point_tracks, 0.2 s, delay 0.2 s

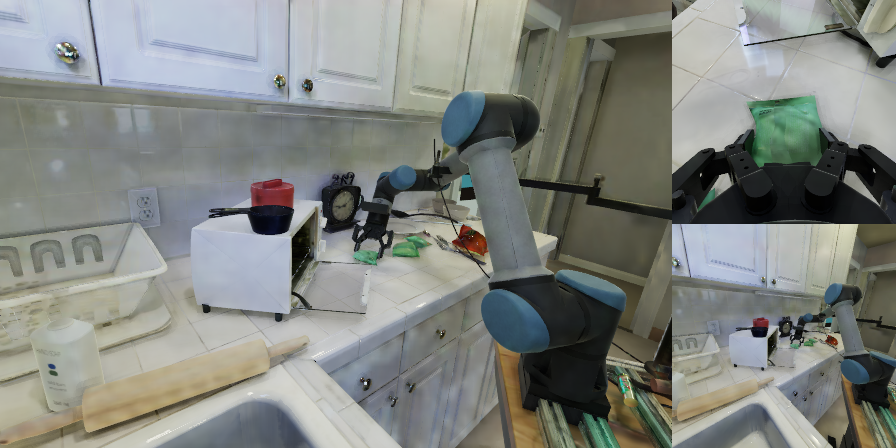R 109 100 1118, -29 91 -29, -91 -17 38, 71. Camera 440, 5 -95 -30
0: (377.0, 221.4, 1.152)
1: (380.8, 256.3, 1.100)
2: (355.5, 250.8, 1.135)

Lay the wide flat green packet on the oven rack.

0: (382.8, 211.2, 1.108)
1: (380.9, 246.1, 1.056)
2: (359.8, 240.2, 1.093)
